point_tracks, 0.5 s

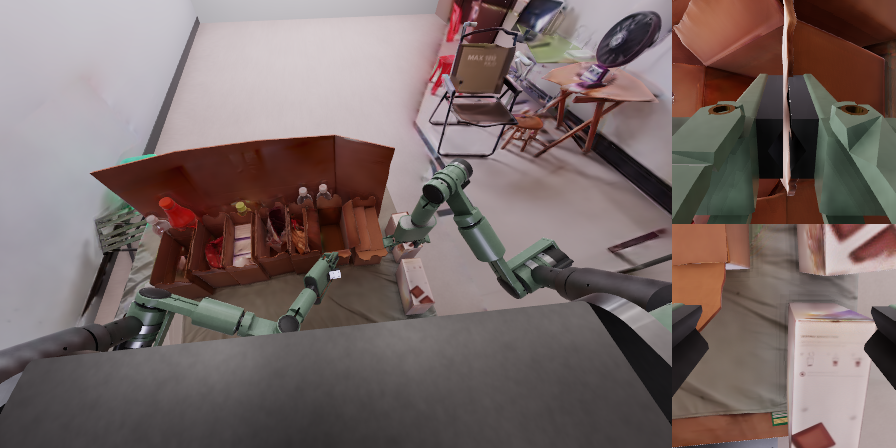R 231 78 794, 4 45 89, 99 -11 1, 73. L -5 120 827, 33 -37 87, 14 93 34, 2. Base. Head -6 57. Camera 926, -1 -54 -84
0: (411.1, 232.2, 0.687)
1: (389.0, 248.0, 0.794)
2: (415.7, 245.1, 0.794)
10: (322.0, 276.1, 0.722)
11: (335.0, 259.9, 0.830)
12: (334.1, 254.5, 0.823)
base: (0.000, 0.000, 0.000)
head: (-0.100, 1.001)

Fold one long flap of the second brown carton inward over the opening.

0: (385.0, 209.3, 0.733)
1: (368.0, 223.6, 0.848)
2: (393.6, 219.9, 0.846)
10: (322.0, 275.9, 0.722)
11: (335.0, 259.4, 0.829)
12: (334.2, 254.5, 0.823)
head: (-0.099, 0.999)
